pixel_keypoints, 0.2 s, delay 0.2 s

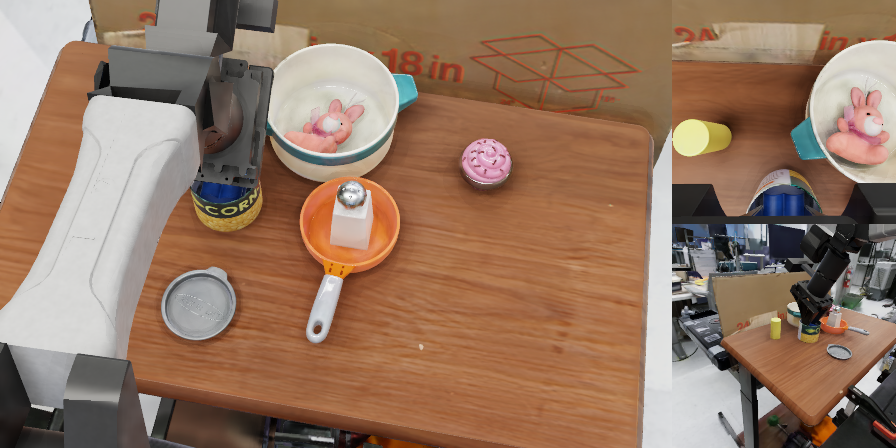R -102 -42 866, 7 -1 100, 99 13 -6, 33. Camera 798, 0 -46 -89

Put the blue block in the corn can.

R358422501350422501424436500
